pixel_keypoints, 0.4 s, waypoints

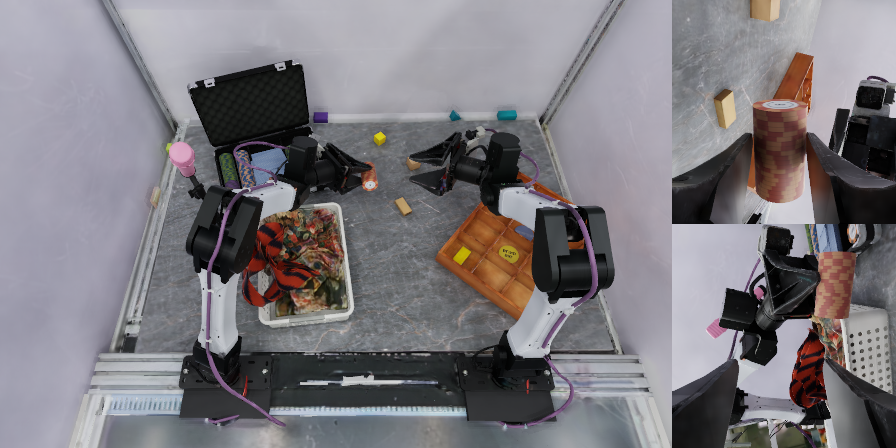R 186 -134 945, -85 -32 42, 14 62 77, 63. L 68 -130 1034, 76 -28 59, 30 -66 -69, 39. Camera 960, -2 -49 -87

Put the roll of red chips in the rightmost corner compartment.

R625442480572409443567440449 L489437439537405400537421397
